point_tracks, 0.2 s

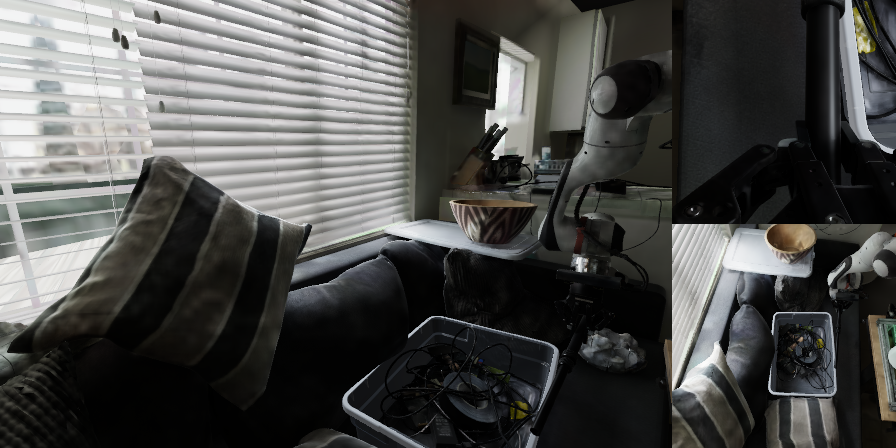R 672 314 903, -22 97 -8, -70 -10 71, 25. Camera 392, -3 -98 -21
0: (586.1, 294.6, 0.913)
1: (589.3, 340.4, 0.887)
2: (569.3, 334.7, 0.919)

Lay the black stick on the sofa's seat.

0: (597.2, 298.6, 0.915)
1: (598.0, 343.4, 0.893)
2: (588.8, 341.2, 0.906)
